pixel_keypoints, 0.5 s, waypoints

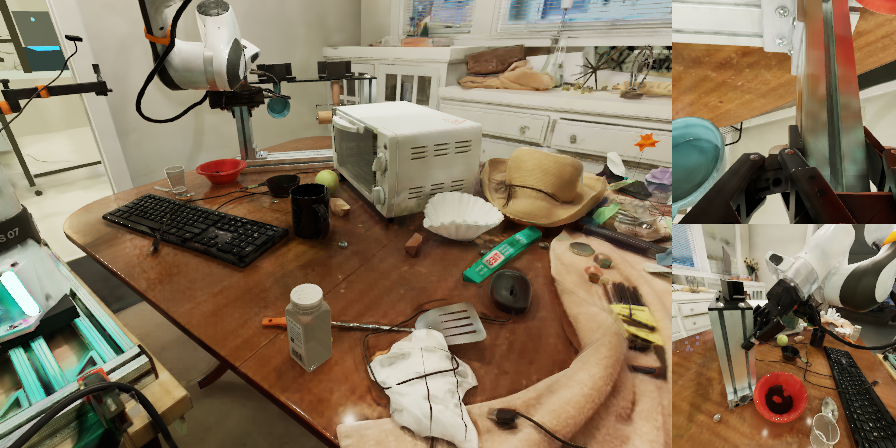R -280 -331 1055, -7 35 93, -98 13 -12, 41. Camera 375, -3 -88 -47

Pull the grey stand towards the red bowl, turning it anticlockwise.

R397283476423326481388330476
